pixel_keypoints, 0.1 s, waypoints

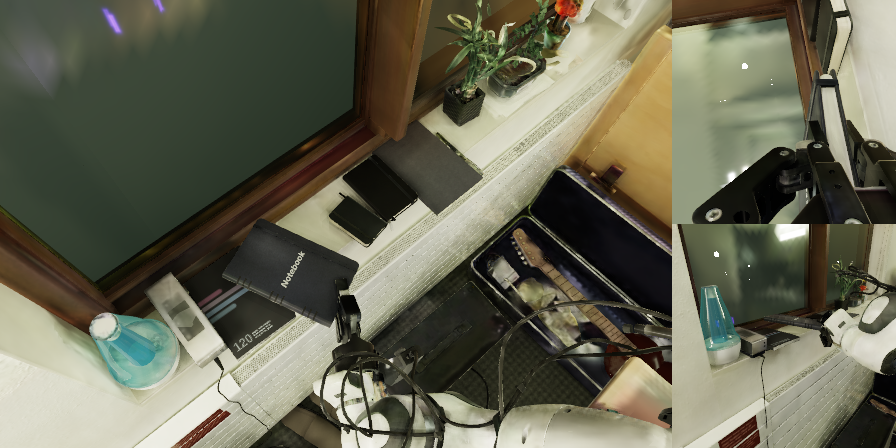R 10 119 938, -16 -85 51, -11 52 84, 18. Camera 944, 0 -46 -89

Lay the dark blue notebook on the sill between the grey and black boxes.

R491689502505595515504601500
